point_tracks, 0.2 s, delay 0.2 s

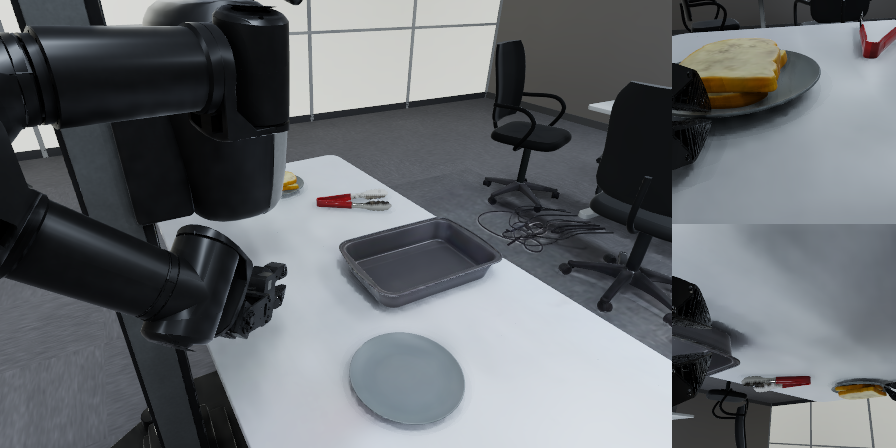R -102 107 806, 21 -6 98, 11 -99 -8, 20. L -307 -126 1458, 79 32 52, -50 83 25, 5. Camera 624, 0 -87 -49
0: (257.7, 294.3, 0.689)
1: (281.3, 290.5, 0.807)
2: (283.3, 270.1, 0.804)
10: (214.2, 174.0, 1.396)
11: (245.4, 190.4, 1.461)
12: (248.6, 184.4, 1.455)

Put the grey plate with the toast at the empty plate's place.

0: (259.2, 293.0, 0.689)
1: (283.0, 288.6, 0.808)
2: (284.9, 268.2, 0.804)
10: (214.2, 174.1, 1.396)
11: (245.6, 190.0, 1.460)
12: (248.3, 185.1, 1.455)
